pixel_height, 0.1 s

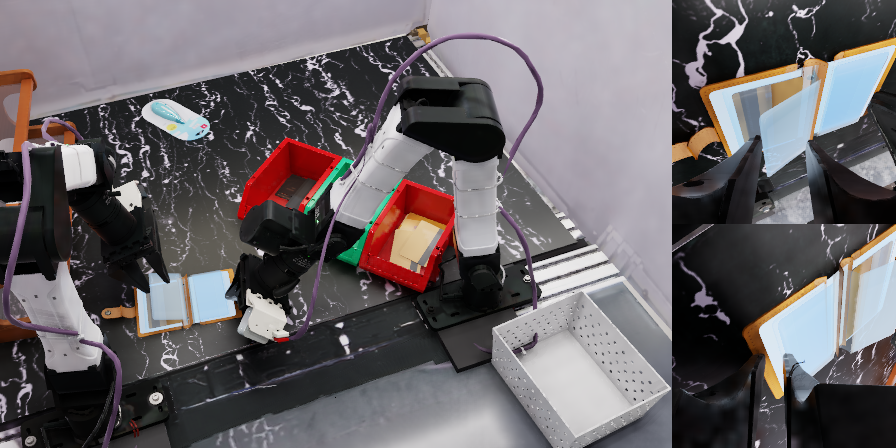R -161 946 706, -64 75 -17, -76 -65 -2, 15. L -292 913 724, 35 94 7, 91 -35 23, 31. Camera 964, 0 74 68, 100 0 0

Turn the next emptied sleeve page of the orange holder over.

R237299015500500499499 L171265074502499489499
